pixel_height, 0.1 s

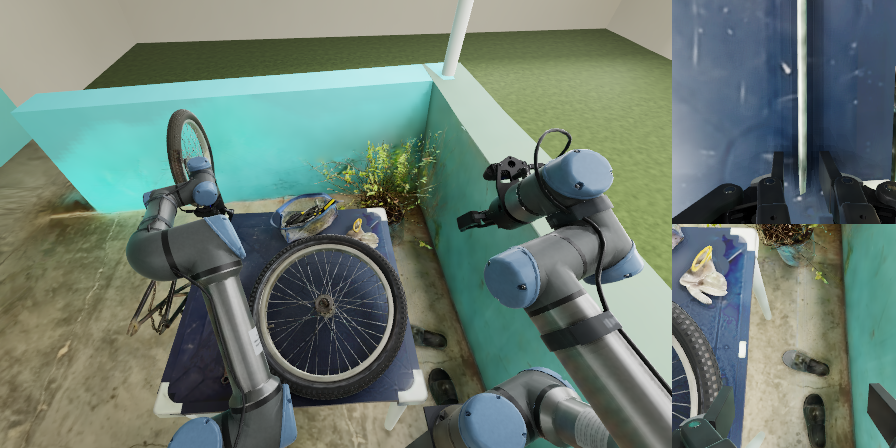R 339 556 488, -4 89 46, 99 -1 10, 87. L -491 950 844, 1 100 -9, -100 1 -4, 25. Camera 969, -1 74 67, 100 2 0

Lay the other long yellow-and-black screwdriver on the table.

L222221058502503500501
